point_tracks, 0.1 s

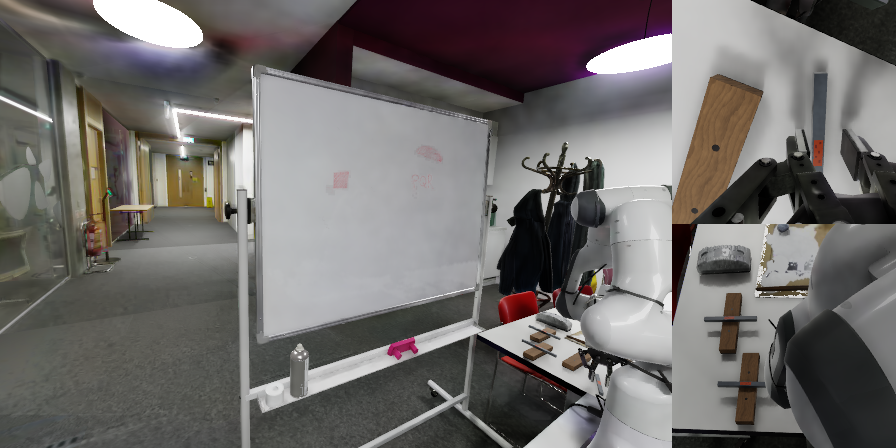R 934 554 954, -5 99 11, -77 -11 63, 32. Camera 665, 4 -99 -13
0: (605.0, 348.5, 0.941)
1: (609.9, 383.9, 0.938)
2: (589.4, 376.8, 0.971)

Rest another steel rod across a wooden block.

0: (605.4, 350.4, 0.947)
1: (609.8, 385.2, 0.946)
2: (589.7, 378.2, 0.978)
